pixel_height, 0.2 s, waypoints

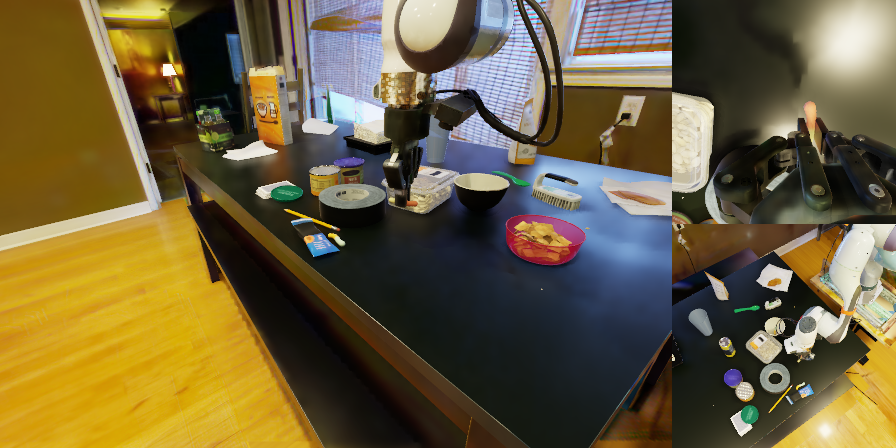R 111 236 563, -1 100 0, -52 -1 -85, 12. Camera 324, -3 45 89, 100 6 0

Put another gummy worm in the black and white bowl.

R423188099501503499488
